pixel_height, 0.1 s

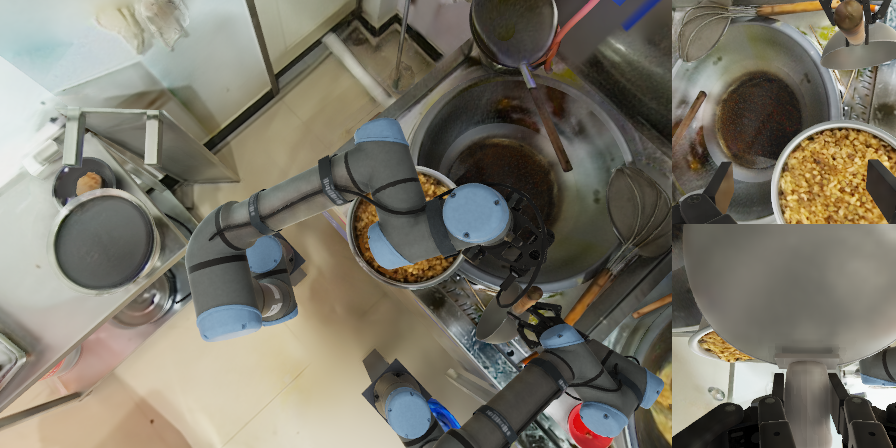R 468 1073 -19, -65 53 54, -64 0 -77, 30. L 318 773 136, 47 88 7, -56 35 -75, 87. Camera 1380, 0 98 19, 100 0 0

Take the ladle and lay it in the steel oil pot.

R512307317500507499470 L506236615502506501500
